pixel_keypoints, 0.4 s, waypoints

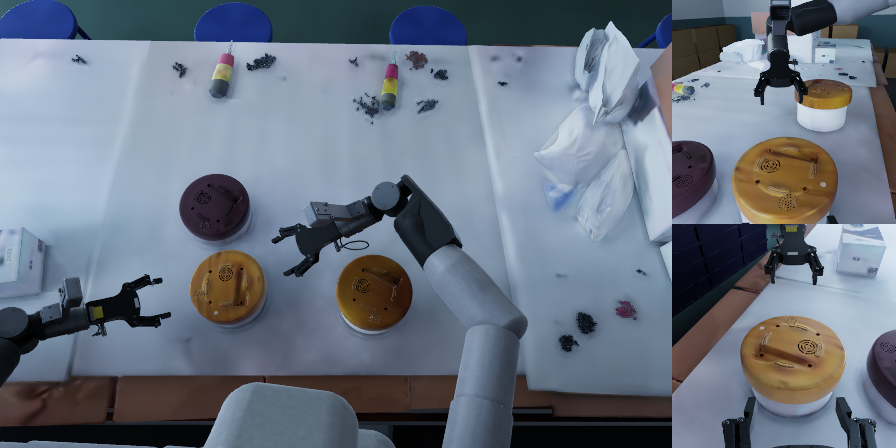R -111 67 1089, -86 46 24, -36 -86 37, 70. L -367 155 1061, 88 -16 45, 34 87 -36, 70. Camera 1177, 2 -40 -92

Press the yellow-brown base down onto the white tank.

done
